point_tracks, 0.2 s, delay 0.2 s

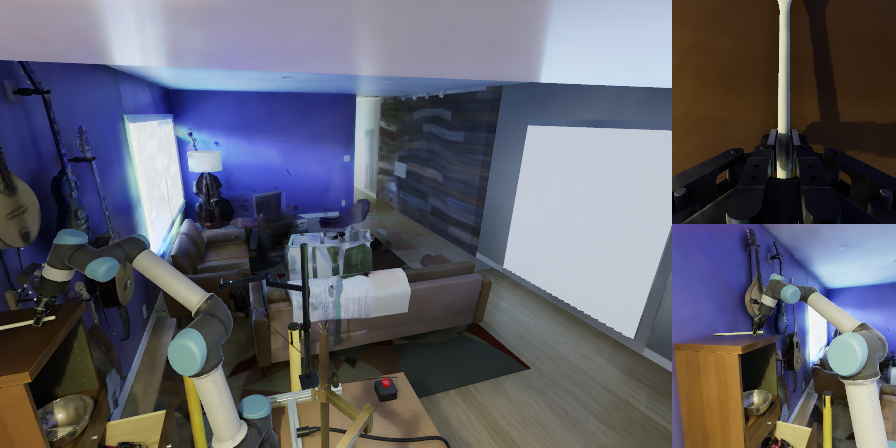R -927 296 1035, -44 89 11, -37 -29 88, 11. Camera 1245, 0 -95 -31
0: (53.2, 285.3, 1.022)
1: (37.8, 321.4, 1.022)
2: (41.8, 316.0, 1.049)

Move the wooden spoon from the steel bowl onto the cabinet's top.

0: (51.9, 286.8, 1.021)
1: (36.8, 322.0, 1.024)
2: (39.6, 318.4, 1.042)
